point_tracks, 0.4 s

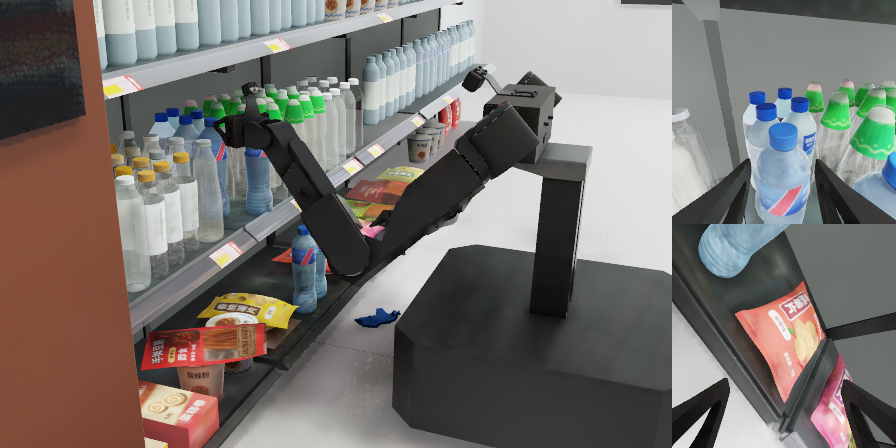R 121 45 2239, -85 36 39, -24 -92 30, 87. L -249 -227 1726, -72 -24 65, 69 -25 68, 49. Camera 950, 0 -94 -34
0: (413.4, 225.0, 2.192)
1: (382.0, 256.4, 2.223)
2: (372.5, 222.7, 2.255)
10: (261.0, 132.7, 1.648)
11: (238.2, 121.6, 1.750)
12: (214.2, 126.4, 1.703)

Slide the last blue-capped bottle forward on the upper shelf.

0: (413.4, 225.0, 2.192)
1: (382.0, 256.6, 2.222)
2: (372.4, 222.5, 2.255)
10: (259.8, 132.6, 1.652)
11: (237.3, 121.6, 1.753)
12: (212.9, 126.5, 1.706)
